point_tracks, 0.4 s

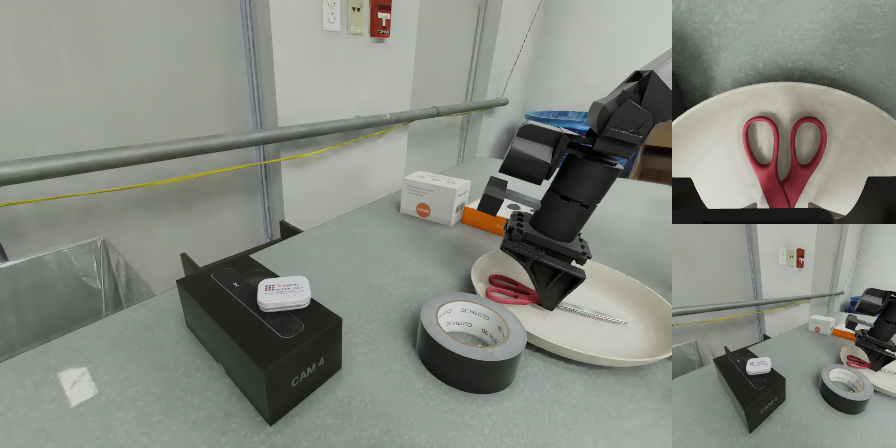R 310 101 475, -20 84 51, 47 -37 80, 44. Camera 317, 0 -91 -42
0: (600.9, 224.3, 0.415)
1: (551.9, 306.7, 0.450)
2: (549.6, 282.6, 0.501)

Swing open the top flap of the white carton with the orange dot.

0: (614.1, 185.4, 0.397)
1: (562.2, 274.5, 0.432)
2: (558.6, 252.9, 0.483)
